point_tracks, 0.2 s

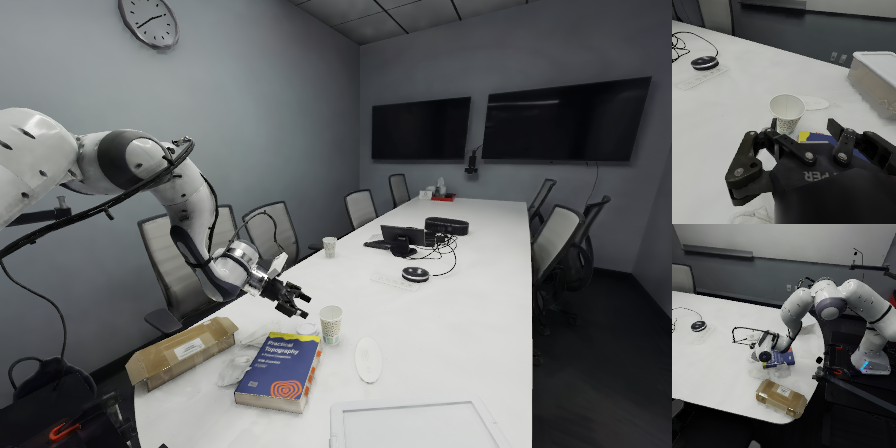R -89 280 897, 86 49 12, -2 26 -97, 88. Camera 662, -2 -96 -28
0: (277.2, 291.6, 0.882)
1: (311.0, 299.7, 0.949)
2: (307.4, 318.1, 0.845)

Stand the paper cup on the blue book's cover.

0: (276.7, 292.8, 0.900)
1: (310.5, 299.1, 0.967)
2: (307.2, 317.5, 0.863)
